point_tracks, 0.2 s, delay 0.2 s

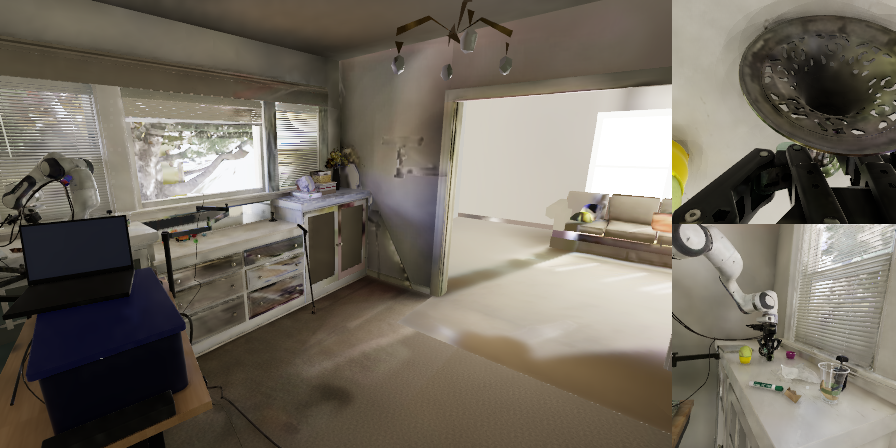R -1737 85 1973, 20 89 40, -63 -19 75, 25. Camera 601, 0 -97 -25
0: (34.4, 220.2, 1.925)
1: (45.7, 239.1, 1.956)
2: (45.9, 237.4, 1.990)

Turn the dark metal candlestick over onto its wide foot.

0: (34.5, 220.2, 1.926)
1: (45.8, 239.5, 1.948)
2: (46.1, 237.0, 2.000)
